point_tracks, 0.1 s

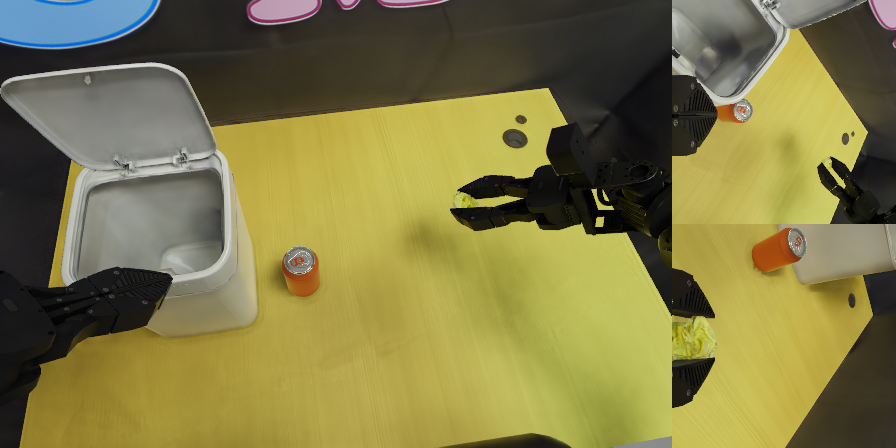R 216 -34 703, -68 4 73, 42 -80 43, 38. L -182 66 420, 44 -10 89, 75 58 -31, 0. Camera 788, 0 -47 -88
0: (536.1, 198.0, 0.615)
1: (458.0, 217.4, 0.691)
2: (468.0, 190.8, 0.716)
10: (24.7, 326.3, 0.313)
11: (162.2, 294.9, 0.417)
12: (149.9, 282.5, 0.423)

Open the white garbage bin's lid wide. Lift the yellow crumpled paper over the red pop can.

0: (534.9, 198.0, 0.614)
1: (459.3, 210.9, 0.695)
2: (464.4, 197.1, 0.708)
10: (24.7, 326.2, 0.313)
11: (162.3, 294.8, 0.417)
12: (150.0, 282.4, 0.423)
